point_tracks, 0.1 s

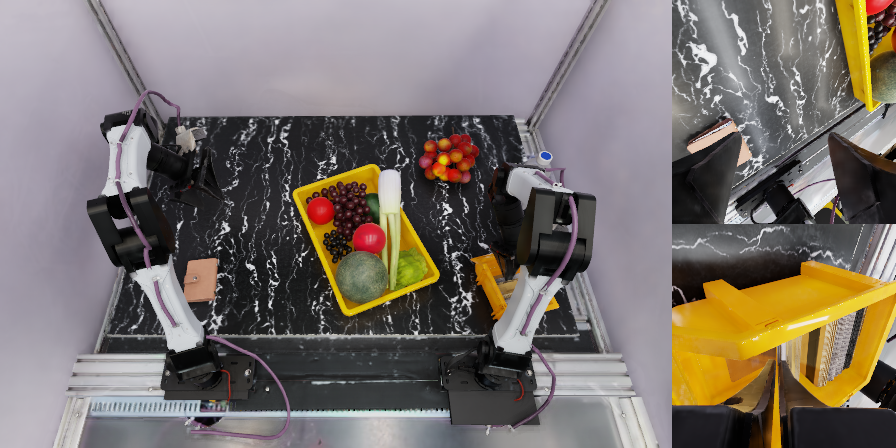R 414 121 976, 39 82 41, 19 36 -91, 2. L -297 -61 968, 59 32 74, 80 -20 -56, 71. Camera 963, -1 -50 -86
0: (499.1, 233.8, 0.927)
1: (508.0, 272.8, 0.986)
2: (513.3, 277.2, 0.966)
10: (163.5, 177.7, 0.879)
11: (222.1, 193.6, 0.943)
12: (197.6, 202.6, 0.994)

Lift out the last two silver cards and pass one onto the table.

0: (502.1, 229.7, 0.909)
1: (508.3, 267.2, 0.977)
2: (513.3, 271.8, 0.959)
10: (163.5, 177.7, 0.880)
11: (222.3, 193.5, 0.942)
12: (197.6, 202.6, 0.994)
